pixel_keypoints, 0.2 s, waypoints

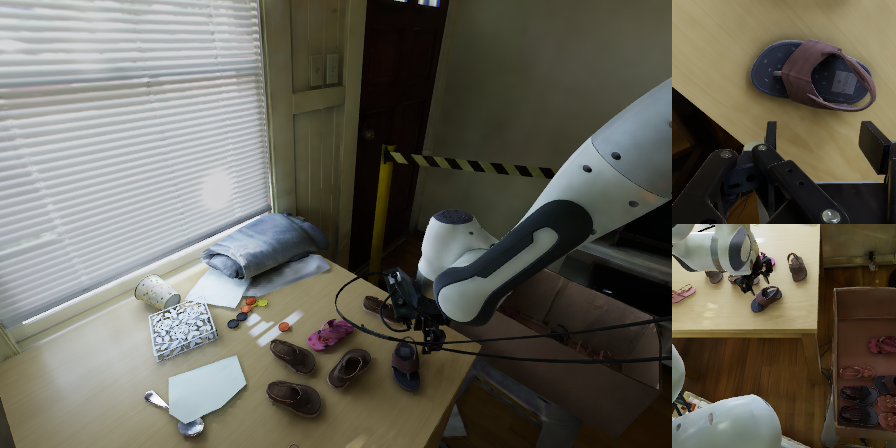R 205 275 778, -3 85 53, -8 -53 84, 64. Camera 754, 3 -85 -52

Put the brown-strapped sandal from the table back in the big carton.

R585623494581698496573659490
